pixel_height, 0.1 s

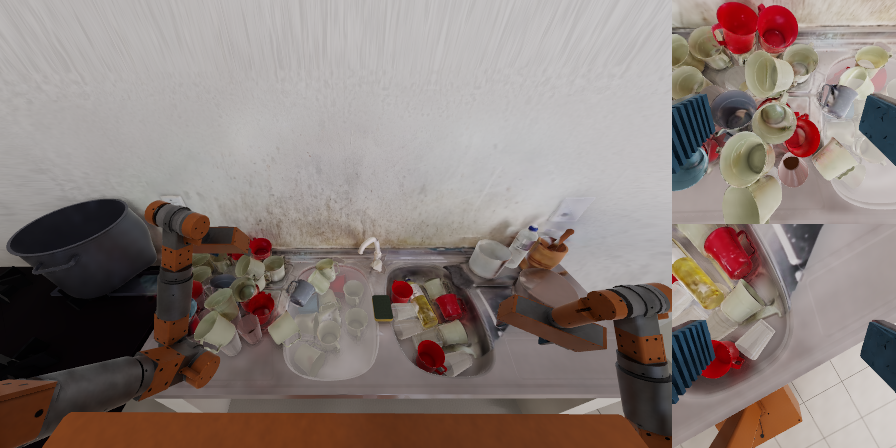R 489 614 292, 17 94 30, 87 0 -50, 87. L -315 492 472, 0 87 50, 100 0 -1, 88. Base. Camera 925, -1 63 77, 100 1 0

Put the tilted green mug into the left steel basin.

R521330311500500500501 L235251420497495492500 B500500500
